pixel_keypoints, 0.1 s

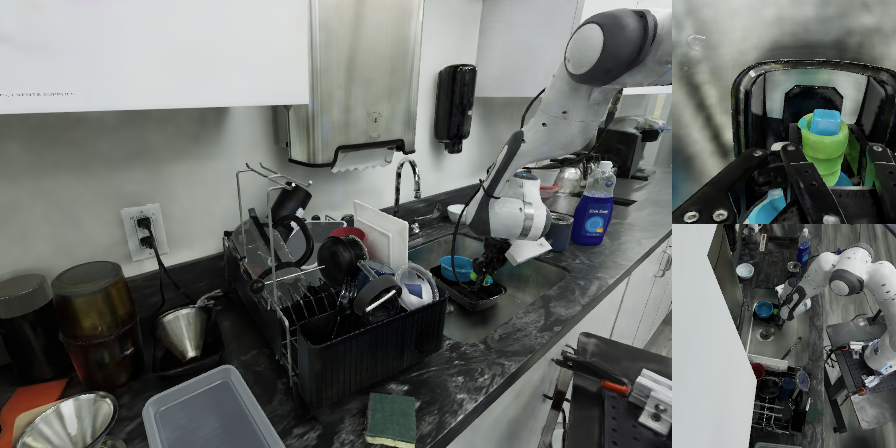R 450 163 1054, -3 82 57, -89 24 -39, 36. Camera 622, -1 -94 -35

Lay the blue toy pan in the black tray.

R655544519647588510643590524
